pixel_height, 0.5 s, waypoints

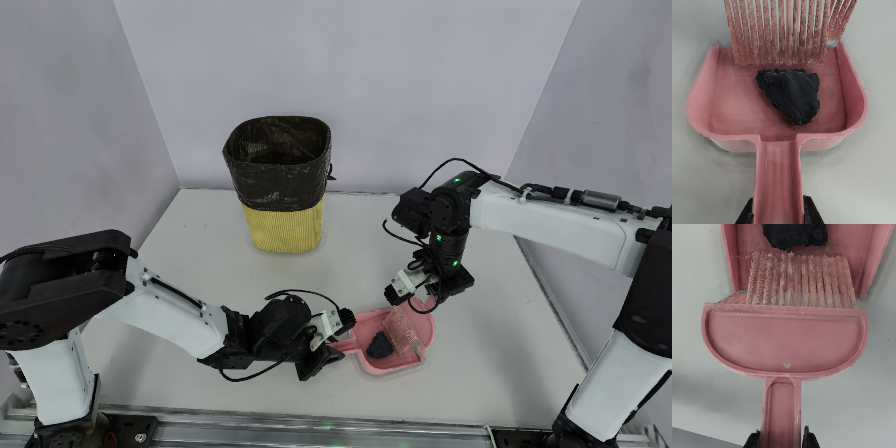R 208 528 388, 11 99 3, -35 1 94, 21. L 11 638 328, 73 63 26, 33 0 -94, 25. Camera 682, 1 66 75, 100 -2 0

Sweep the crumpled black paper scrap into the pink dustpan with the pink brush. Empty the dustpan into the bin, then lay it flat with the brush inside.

R470262222508534498479 L316324122506494482475
